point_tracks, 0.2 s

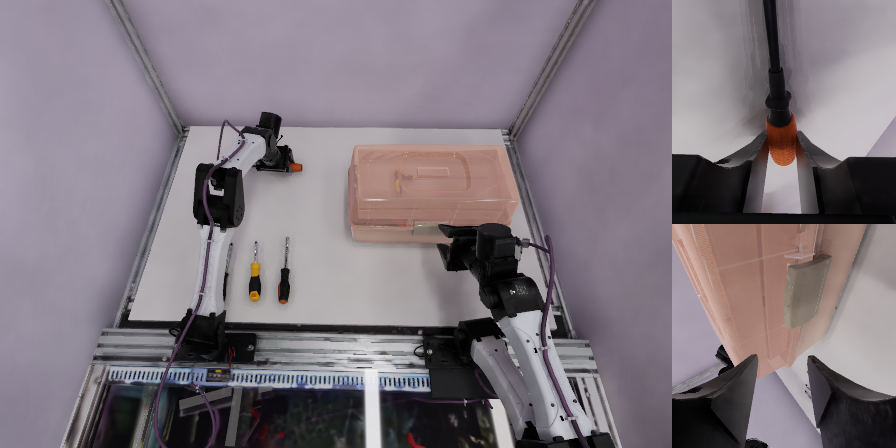R 254 30 859, -3 -39 92, 5 92 40, 46. L -152 -187 1202, 7 14 99, 9 -99 13, 24. Camera 944, -1 -52 -85
0: (462.9, 261.9, 0.748)
1: (445.8, 223.7, 0.846)
2: (443.9, 249.3, 0.872)
10: (281.4, 154.8, 1.084)
11: (290.0, 160.2, 1.205)
12: (288.5, 173.3, 1.199)

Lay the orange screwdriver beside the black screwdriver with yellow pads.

0: (462.9, 261.8, 0.748)
1: (445.8, 223.7, 0.846)
2: (443.9, 249.4, 0.872)
10: (279.5, 148.5, 1.055)
11: (287.9, 158.7, 1.175)
12: (287.2, 164.8, 1.172)
